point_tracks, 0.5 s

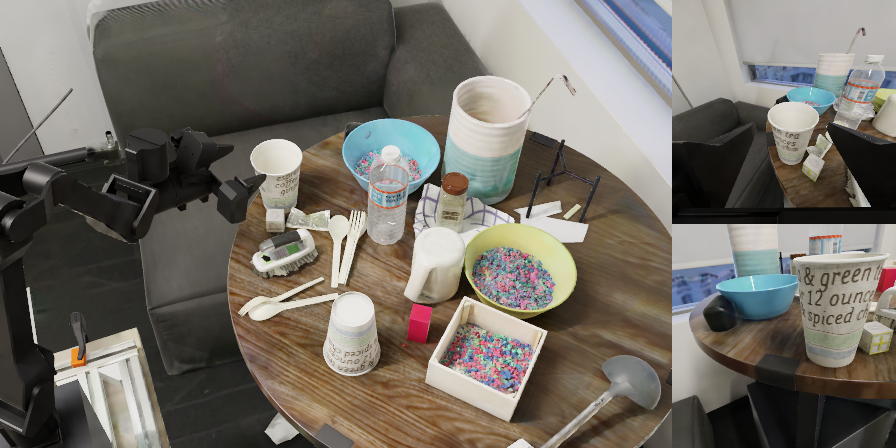R -152 -98 1219, 74 -33 59, 65 57 -49, 86. Camera 989, 0 -66 -76
0: (180.6, 186.5, 1.148)
1: (224.7, 147.5, 1.245)
2: (262.9, 181.9, 1.192)

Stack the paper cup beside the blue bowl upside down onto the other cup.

0: (209.8, 206.9, 1.227)
1: (251.8, 159.4, 1.306)
2: (287.4, 193.8, 1.252)
